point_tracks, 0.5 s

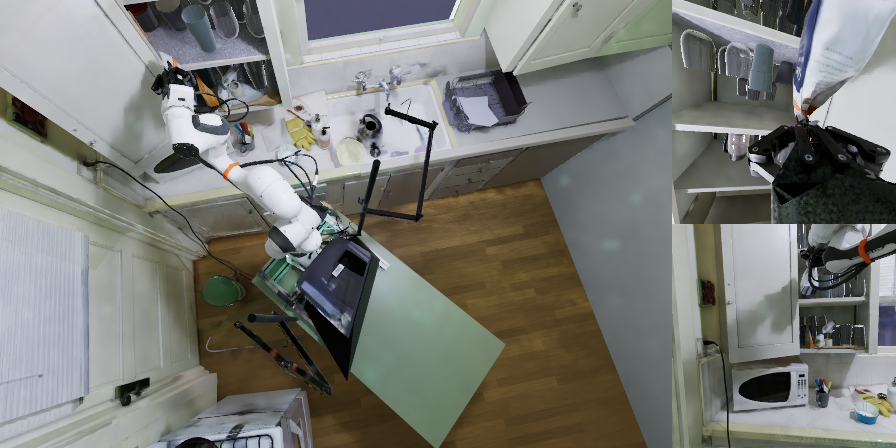R -548 -515 1033, -33 -89 33, -93 37 7, 8. Camera 1689, 0 -27 -96
0: (174.3, 93.8, 0.994)
1: (172.1, 64.5, 1.032)
2: (164.4, 68.0, 1.034)

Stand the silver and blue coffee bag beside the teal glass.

0: (171.0, 89.3, 0.985)
1: (168.3, 60.5, 1.024)
2: (162.8, 63.0, 1.025)
